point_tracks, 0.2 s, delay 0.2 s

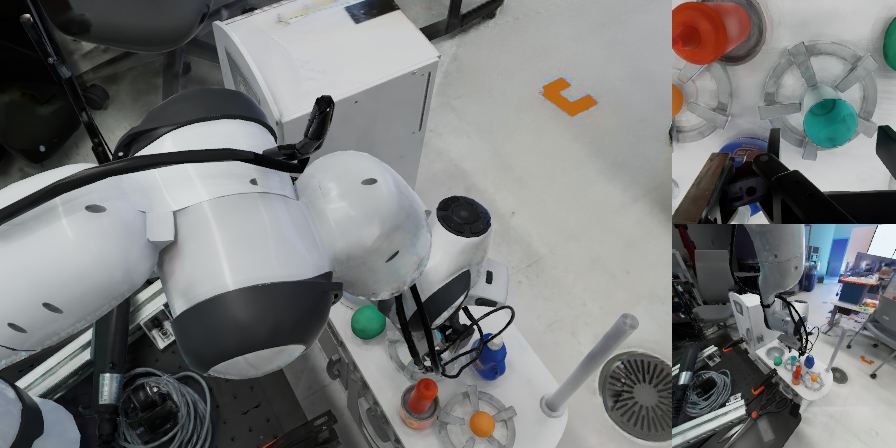R 161 173 1074, 1 54 84, -55 -70 45, 68. Camera 1133, 0 -54 -84
0: (441.3, 295.5, 0.973)
1: (448.5, 347.7, 1.054)
2: (415.9, 307.1, 1.094)

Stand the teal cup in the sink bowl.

0: (444.0, 293.4, 0.989)
1: (450.7, 344.4, 1.071)
2: (417.7, 305.3, 1.109)
